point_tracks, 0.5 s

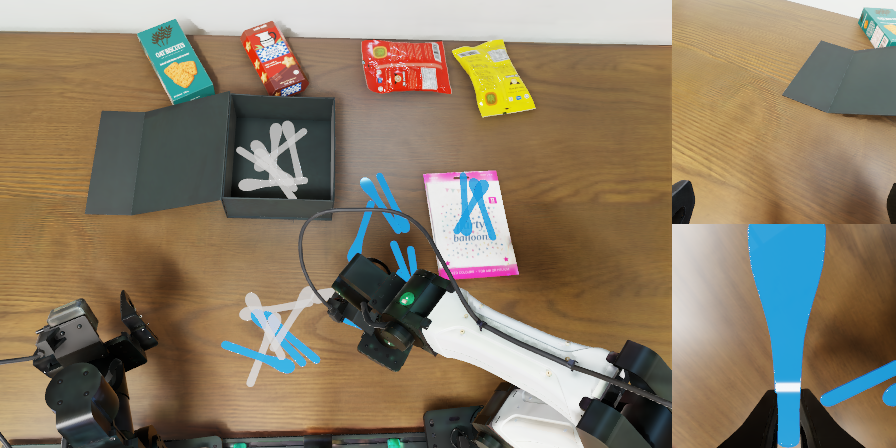R 74 174 870, -8 33 94, 48 -81 33, 11. L -331 121 774, -37 -68 64, 91 -39 12, 90. Camera 924, 7 -34 -94
0: (398.9, 324.7, 0.757)
1: (379.6, 346.1, 0.865)
2: (388.8, 328.4, 0.875)
10: (102.8, 388.3, 0.697)
11: (131.8, 296.4, 0.780)
12: (54.1, 328.9, 0.767)

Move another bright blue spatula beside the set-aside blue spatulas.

0: (402.4, 330.2, 0.782)
1: (387.1, 349.2, 0.891)
2: (393.3, 338.4, 0.897)
10: (102.8, 388.3, 0.697)
11: (131.8, 296.4, 0.780)
12: (54.0, 328.9, 0.767)
